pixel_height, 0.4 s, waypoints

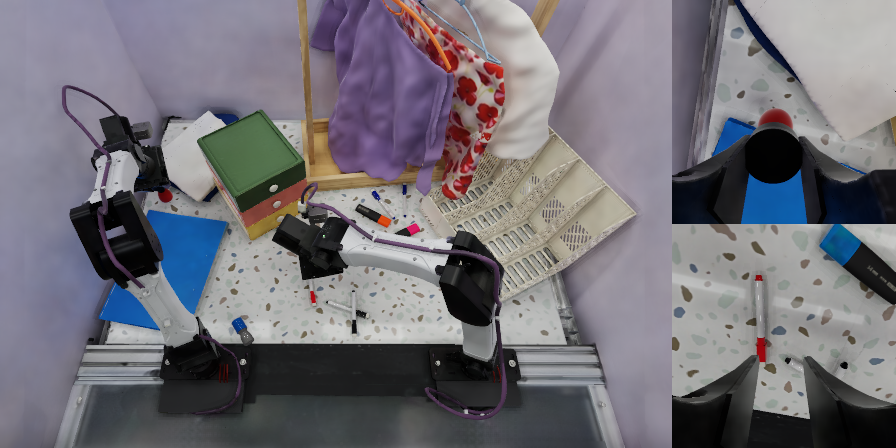R -37 874 368, -10 90 42, 98 2 20, 40. L -466 866 604, -13 85 51, 97 -1 25, 39. Camera 968, 0 87 49, 100 0 0

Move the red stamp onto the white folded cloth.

R312279053493501495501 L154181094505490502461
